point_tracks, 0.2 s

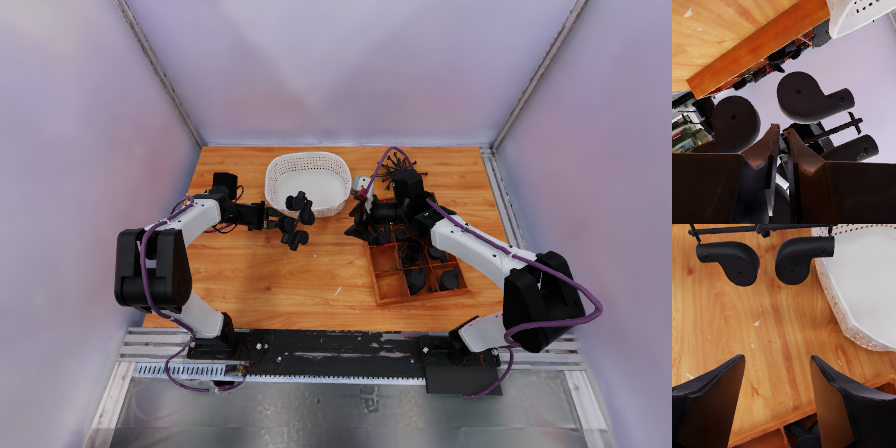R 37 -4 788, -88 3 47, 22 -85 47, 54. L -133 -10 832, 79 11 60, 11 -99 3, 3. Camera 853, -2 -51 -86
0: (393.4, 221.1, 0.732)
1: (347.1, 234.4, 0.771)
2: (352.6, 211.0, 0.806)
10: (248.0, 215.0, 0.760)
11: (289.6, 216.2, 0.832)
12: (288.6, 224.4, 0.832)

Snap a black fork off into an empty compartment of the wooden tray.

0: (386.9, 227.5, 0.732)
1: (340.5, 239.9, 0.769)
2: (346.5, 216.0, 0.804)
10: (250.5, 215.6, 0.767)
11: (295.1, 214.9, 0.817)
12: (294.9, 222.0, 0.814)
